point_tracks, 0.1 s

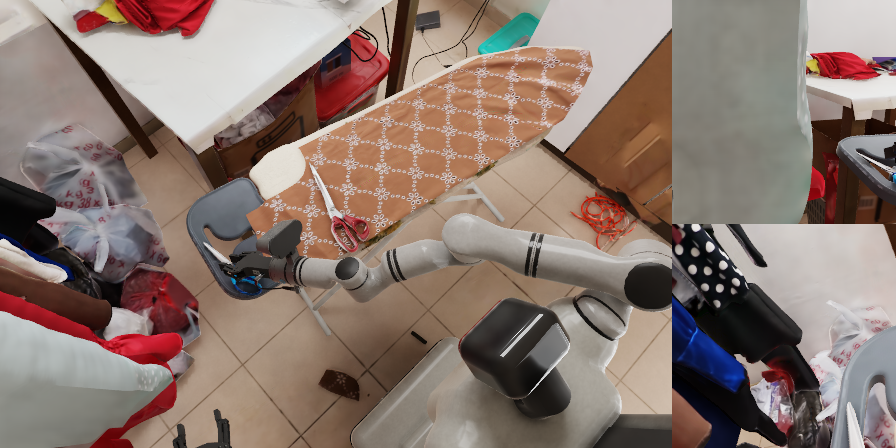R -233 85 1039, -83 -4 56, 51 -49 71, 27. L -249 368 862, -34 -73 59, 93 -34 12, 62. Camera 1034, 0 -37 -93
0: (270.8, 267.7, 0.972)
1: (223.0, 268.6, 1.023)
2: (237.2, 257.0, 1.056)
10: (212.2, 495.5, 0.791)
11: (221.4, 416.4, 0.866)
12: (178.1, 433.9, 0.857)

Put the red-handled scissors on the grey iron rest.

0: (276.2, 263.9, 0.946)
1: (226.6, 264.5, 0.997)
2: (241.4, 252.5, 1.031)
